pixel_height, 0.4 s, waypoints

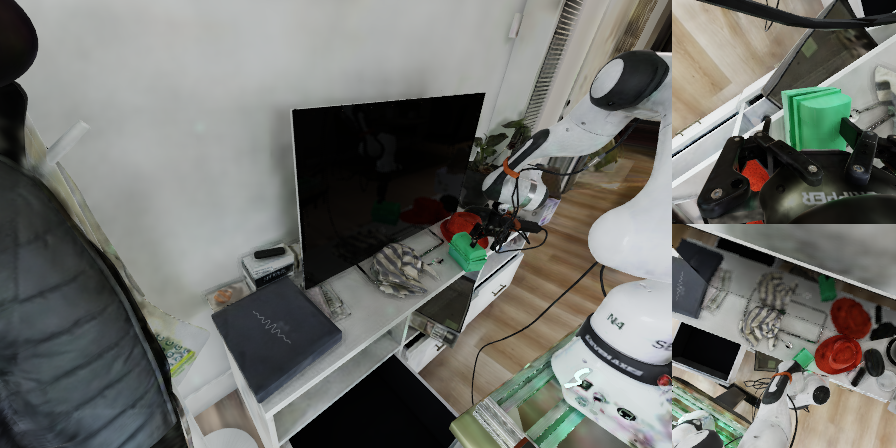R 592 632 868, -20 98 -4, -97 -21 -11, 87. Camera 1222, 1 52 85, 100 -2 0

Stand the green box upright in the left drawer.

R478247583502498500501
